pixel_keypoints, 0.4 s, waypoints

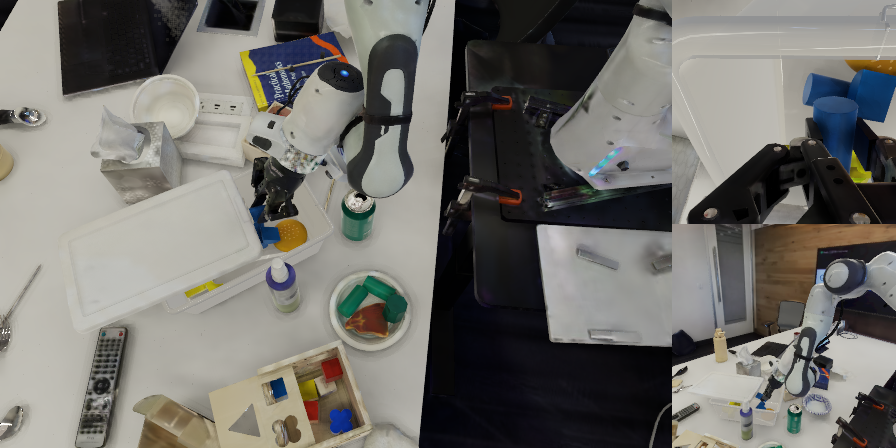R -146 -24 928, -46 55 70, 47 82 -33, 28. Camera 894, 0 -45 -89

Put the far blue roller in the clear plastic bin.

R446431510421481504426494514
